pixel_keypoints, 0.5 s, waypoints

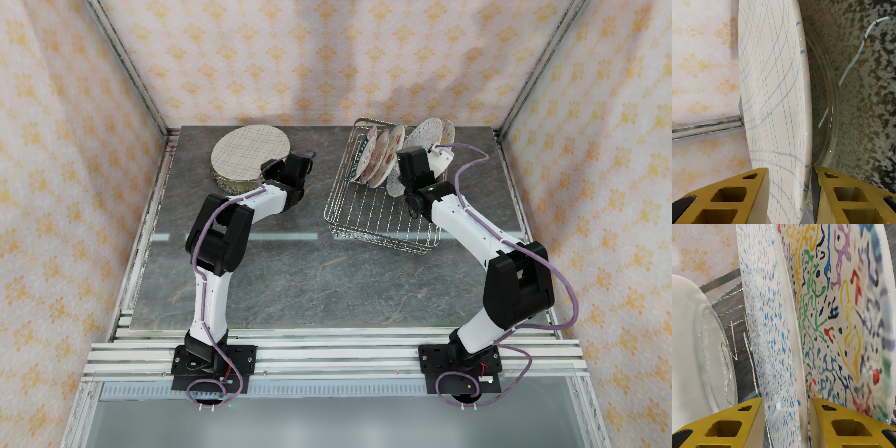R 222 -138 976, 24 -40 89, 82 58 4, 20. L -199 -158 1101, -47 -42 78, 31 75 59, 20. Camera 971, 2 -49 -87

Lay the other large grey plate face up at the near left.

R580445500580422501586428499 L455454454444447464437425460
